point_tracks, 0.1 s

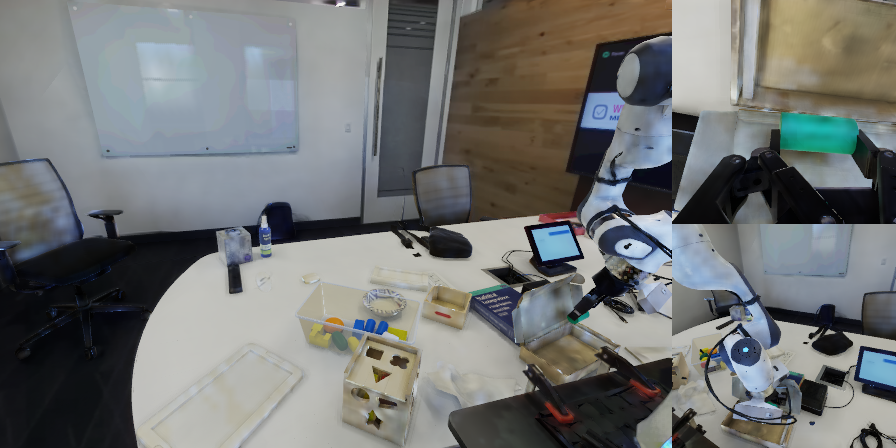R 697 255 940, -21 77 60, -83 19 -53, 61. Camera 679, 2 -93 -36
0: (608.2, 285.3, 0.867)
1: (584.3, 308.1, 0.961)
2: (572.1, 317.5, 0.918)

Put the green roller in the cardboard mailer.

0: (603.9, 298.6, 0.880)
1: (578.4, 322.1, 0.964)
2: (572.2, 327.0, 0.943)
